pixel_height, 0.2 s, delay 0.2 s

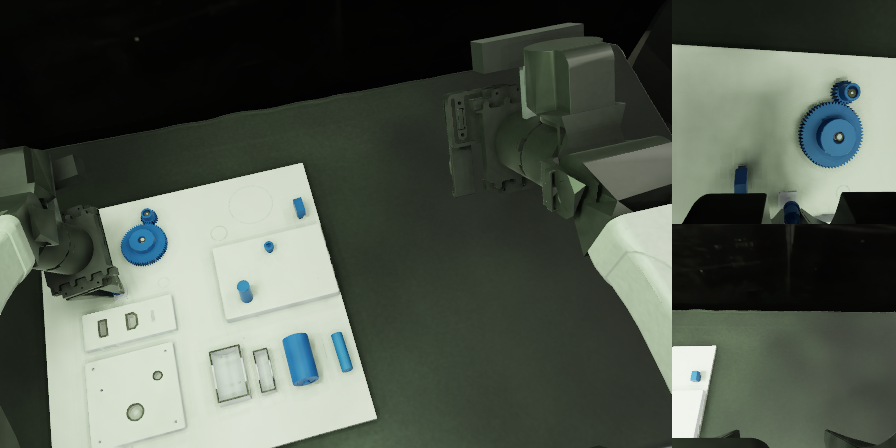R 158 592 394, -19 66 72, 97 1 24, 74. L -296 785 328, 9 94 33, 95 -18 27, 11. Camera 819, -1 88 48, 100 1 0

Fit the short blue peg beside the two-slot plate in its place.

R489163227500500500500 L116298029497501515489
